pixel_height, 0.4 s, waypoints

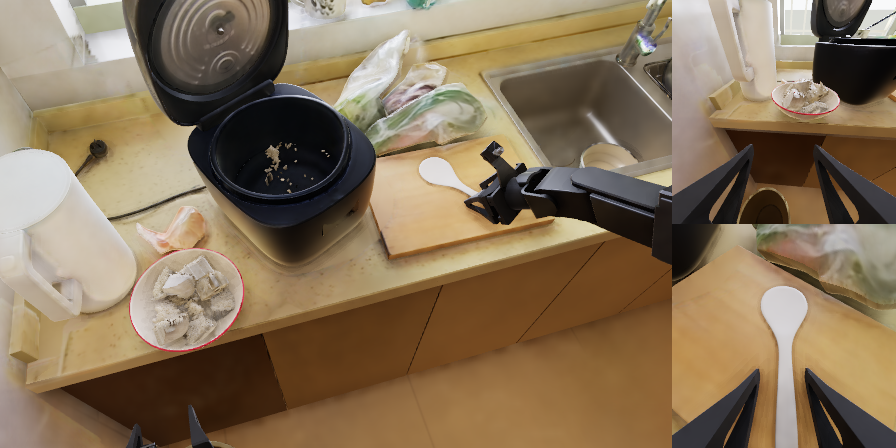R 273 739 566, -49 71 51, 67 -7 74, 50. L -227 682 139, -33 23 91, 94 1 34, 68. Camera 773, 0 83 56, 100 0 0

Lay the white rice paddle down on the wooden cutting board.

R500168126500500500501 L165424091500500500501
